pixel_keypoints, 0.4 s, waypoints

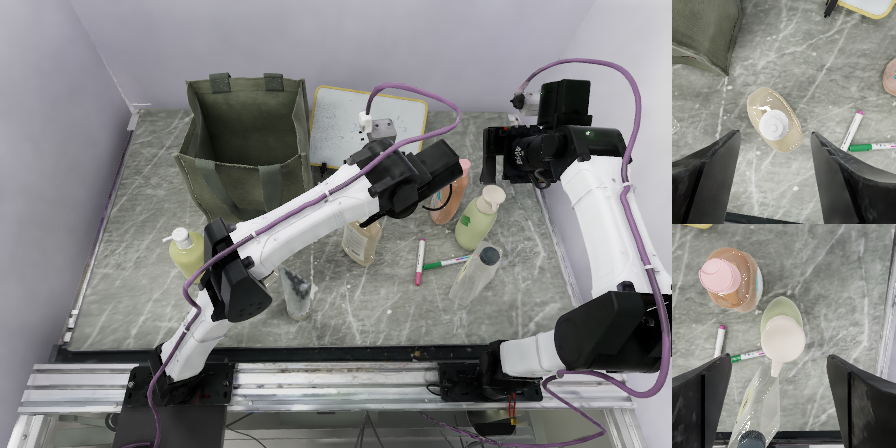R 329 -96 777, -4 -12 99, 100 -3 3, 79. L 65 -48 753, -15 -24 96, 98 -14 12, 59. Camera 852, 4 -51 -86

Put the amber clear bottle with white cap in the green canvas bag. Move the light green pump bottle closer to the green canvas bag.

R695437524641435520686436520 L549483500549455498512463497
